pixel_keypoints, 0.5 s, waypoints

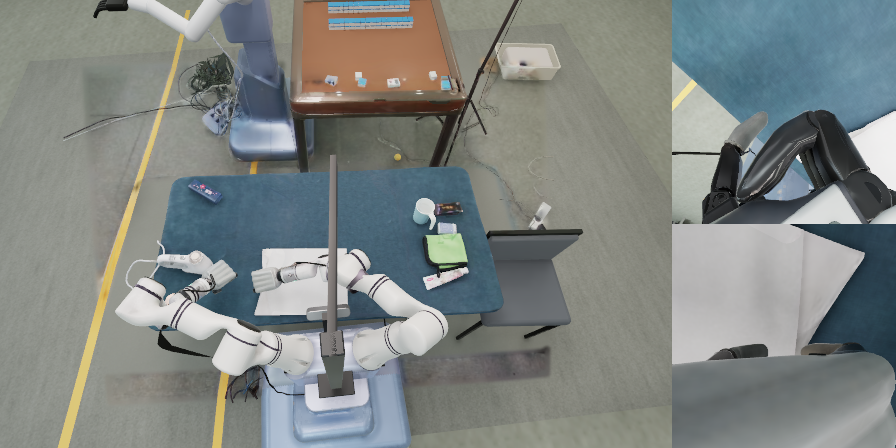R -260 233 1377, -2 45 89, -96 25 -15, 32, tips -17 94 120, -31 122 144, -28 70 86, -43 79 73, -62 80 69. L -415 227 1332, 6 65 76, 60 -63 49, 33, tips 19 93 118, 43 120 144, 33 78 77, 44 84 63, 57 82 49. Camera 1375, -1 -47 -88

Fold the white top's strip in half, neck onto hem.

R440565469451578472435585470t500500499i500499500 L379564500395582502383600498t500500499l500500500
